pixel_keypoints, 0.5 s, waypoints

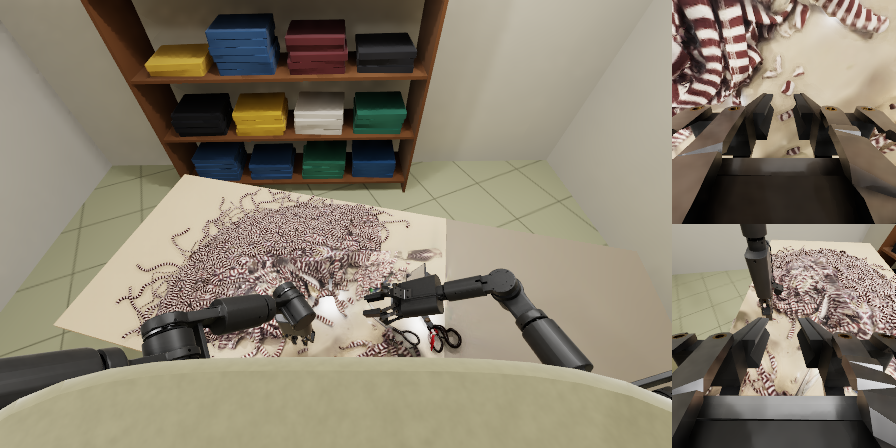R 94 229 813, -78 31 54, 14 -76 63, 32. L -116 382 953, 2 64 76, 99 8 -9, 23. Base. Camera 1009, -2 -64 -77

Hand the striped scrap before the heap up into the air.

R572612502533633505534612498 L461652508471674508460672507 B500500500
